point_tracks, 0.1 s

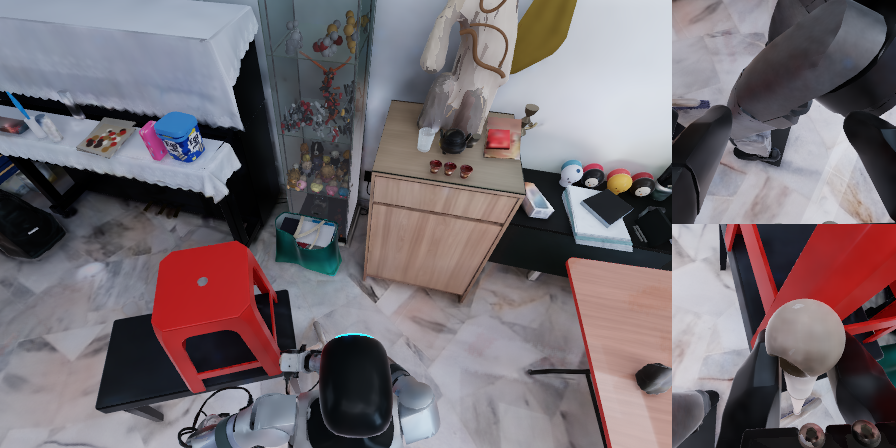R -164 431 1060, -77 15 63, 4 -96 27, 20. L -189 576 952, 75 32 58, 28 65 -71, 68. Camera 1797, 0 -64 -77
0: (311.7, 363.7, 0.984)
1: (284.1, 366.1, 1.054)
2: (285.1, 352.6, 1.065)
10: (230.7, 427.2, 0.882)
11: (272.1, 442.7, 0.920)
12: (267.8, 409.5, 0.983)

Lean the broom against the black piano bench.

0: (316.0, 360.6, 0.986)
1: (286.6, 359.3, 1.053)
2: (287.3, 352.5, 1.059)
10: (230.6, 427.1, 0.882)
11: (272.0, 442.8, 0.920)
12: (267.7, 409.2, 0.983)
